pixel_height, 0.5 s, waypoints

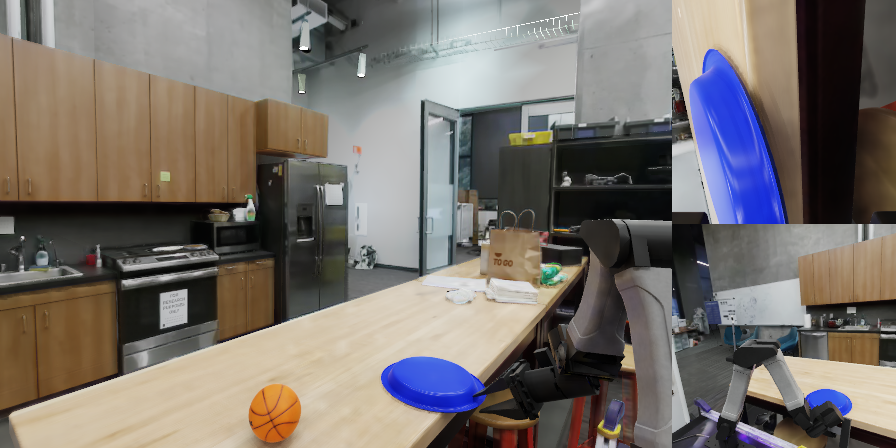R 300 401 682, -66 50 56, 35 86 -36, 27. Camera 406, 0 7 100, 100 -2 0

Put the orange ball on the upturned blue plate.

R490398019503498500499
